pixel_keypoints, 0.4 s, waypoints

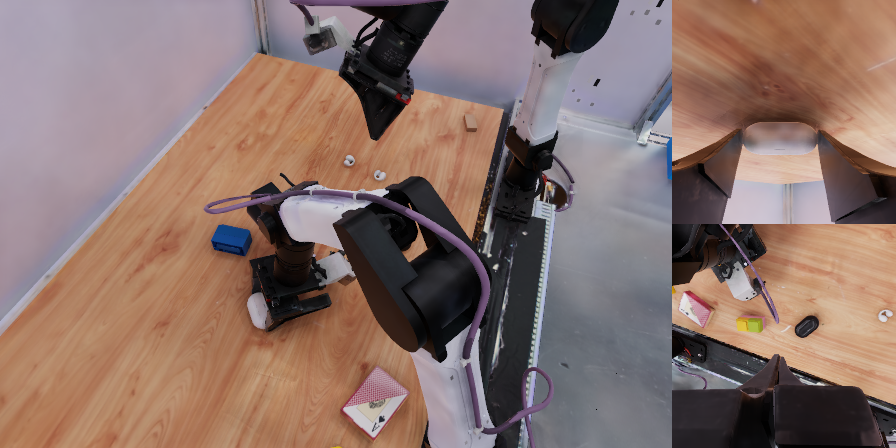R 55 -139 644, -45 65 61, 10 -64 76, 0. L -118 143 753, -16 66 74, 39 73 -56, 69. Camera 700, 0 -61 -79

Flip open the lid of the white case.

R594287507526362507527349502 L436562500438649506426597493
